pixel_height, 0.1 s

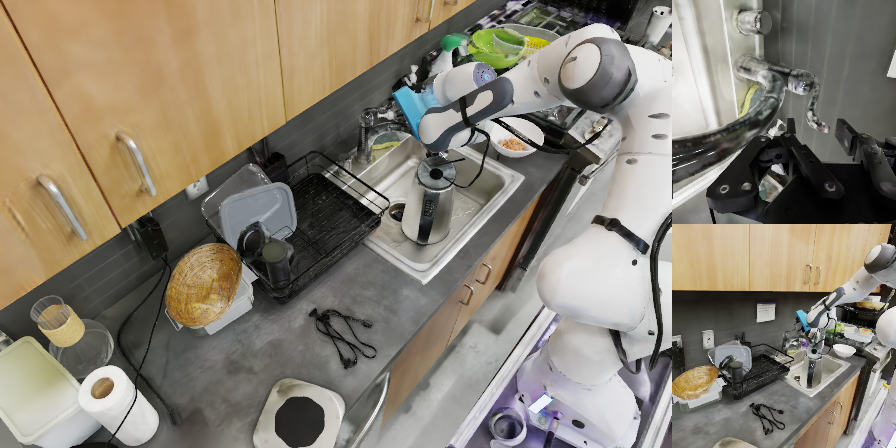R 170 802 1123, -45 65 61, -50 -75 43, 49. Camera 1052, 0 76 65, 100 0 0

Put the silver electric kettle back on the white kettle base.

R409106284497497491511
